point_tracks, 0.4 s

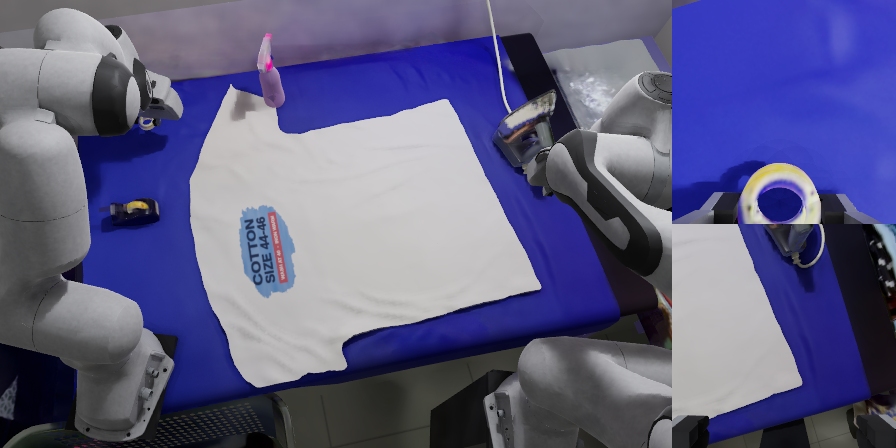R 424 -56 968, -2 44 90, 100 9 -2, 78. L -466 -254 1337, -2 44 90, 99 11 -3, 39. Camera 1154, 2 -43 -90
0: (607.0, 155.0, 0.860)
1: (547.6, 189.9, 0.968)
2: (603.0, 194.7, 0.967)
10: (130.4, 88.1, 1.229)
11: (157.9, 121.7, 1.336)
12: (134.2, 119.3, 1.338)

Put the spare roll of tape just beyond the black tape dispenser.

10: (121.1, 110.6, 1.201)
11: (142.0, 142.0, 1.309)
12: (133.8, 141.1, 1.309)
